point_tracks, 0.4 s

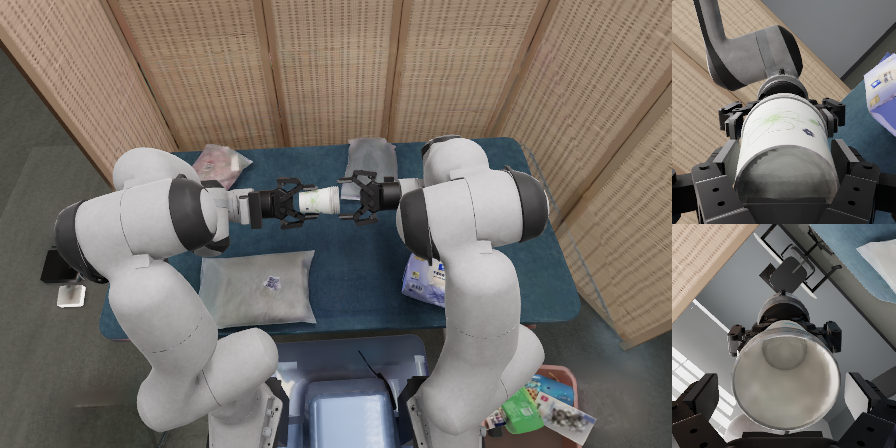R 11 -66 1078, -100 6 -5, 5 98 22, 85. L -59 -59 1076, 100 -6 3, 5 97 25, 62. Camera 1121, -1 -54 -84
0: (385.1, 196.5, 1.084)
1: (339.3, 179.3, 1.067)
2: (341.1, 218.4, 1.089)
10: (268.0, 204.4, 1.073)
11: (314.5, 217.0, 1.087)
12: (312.5, 186.4, 1.066)

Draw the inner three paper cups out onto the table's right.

0: (383.8, 197.7, 1.083)
1: (337.8, 180.5, 1.070)
2: (339.7, 219.6, 1.091)
10: (268.0, 204.4, 1.073)
11: (314.5, 216.9, 1.087)
12: (312.6, 186.5, 1.066)
